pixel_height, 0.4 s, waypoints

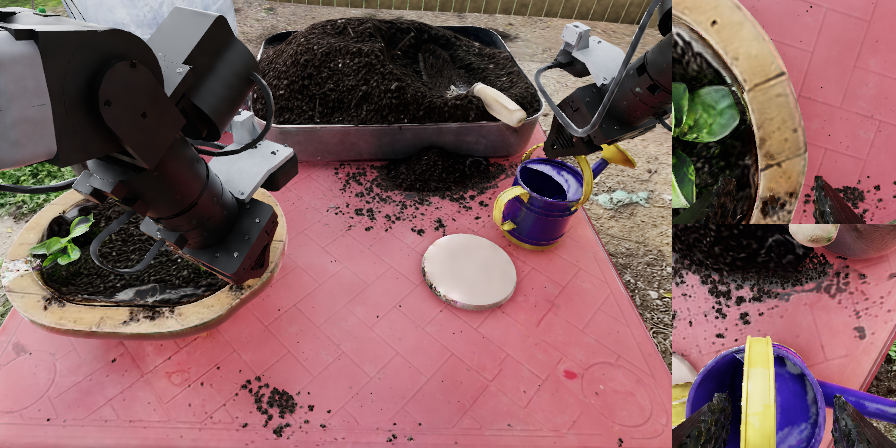R 288 335 452, -21 89 40, 90 2 44, 51. L -96 341 275, 16 95 28, 87 0 -50, 39. Camera 470, -1 73 69, 100 1 0

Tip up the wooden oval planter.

R591128168500500499501 L244259129500500500499
